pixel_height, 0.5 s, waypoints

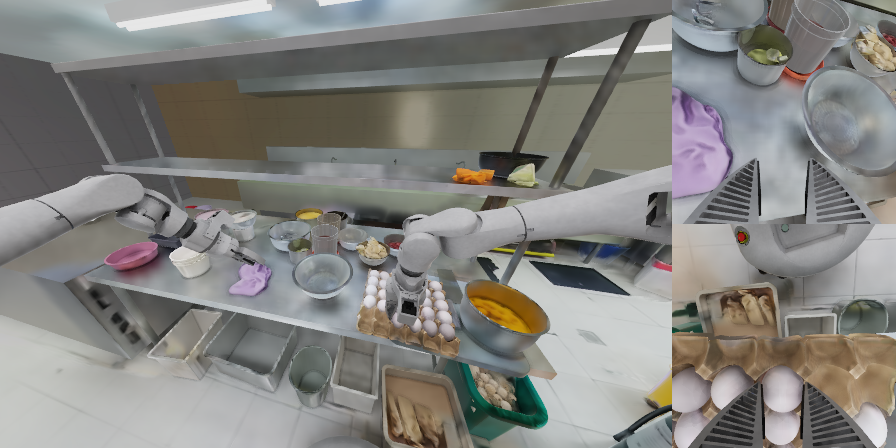R 194 534 394, 6 98 19, -96 1 28, 37. L -290 432 543, 44 79 42, 89 -31 -33, 44. Base. Camera 631, 0 46 89, 100 0 0

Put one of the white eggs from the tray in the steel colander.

R390294168505495501497 L256262199500500500501 B500500500
